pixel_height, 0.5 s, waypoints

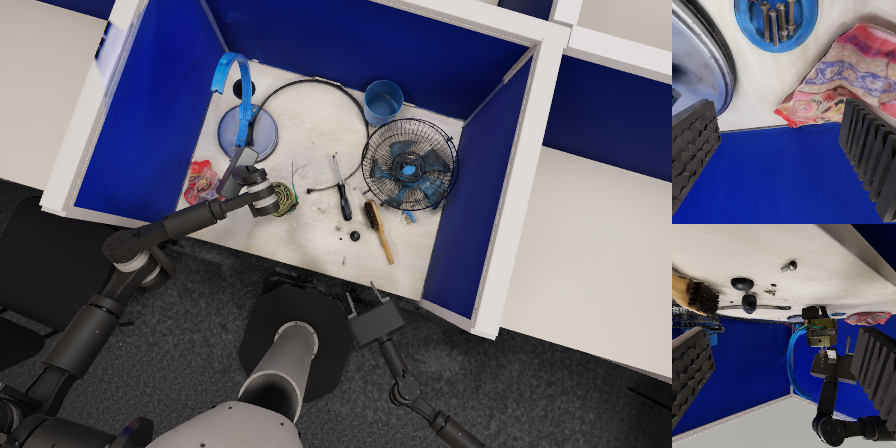R 77 1140 -93, -40 40 83, -90 1 -43, 70. L -310 1128 255, -45 86 22, -45 0 -89, 60. Camera 1228, 0 100 9, 100 0 0

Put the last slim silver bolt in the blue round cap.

done
